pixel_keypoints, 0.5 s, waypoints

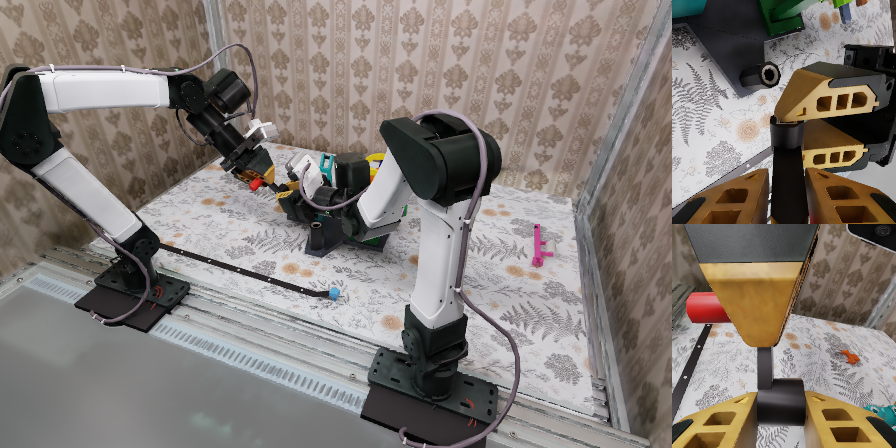R -108 -67 841, -83 -20 52, 49 -70 51, 22. L -146 -91 824, 65 68 33, 59 -18 -79, 20. Camera 598, 0 -82 -58

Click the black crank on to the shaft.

R497468494442467488457441498 L388370500433433510429437491
